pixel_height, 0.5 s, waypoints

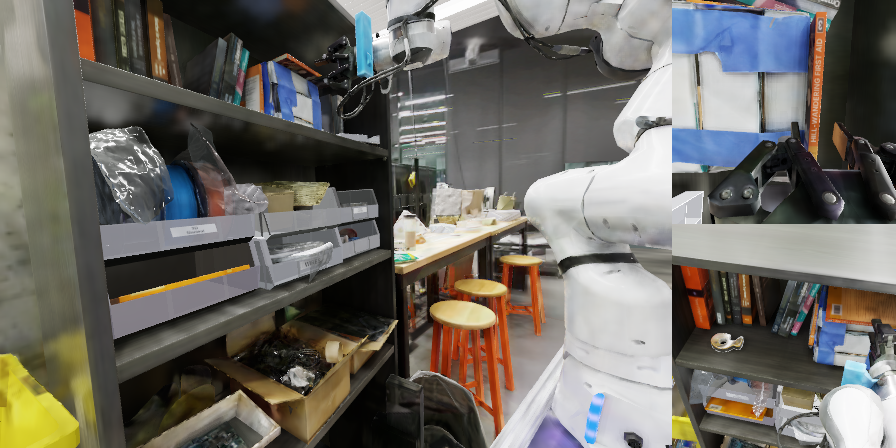R -31 -363 804, -92 0 38, 0 -100 0, 41. Camera 325, 0 10 100, 100 5 0

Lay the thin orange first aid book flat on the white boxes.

R329066694500498500499
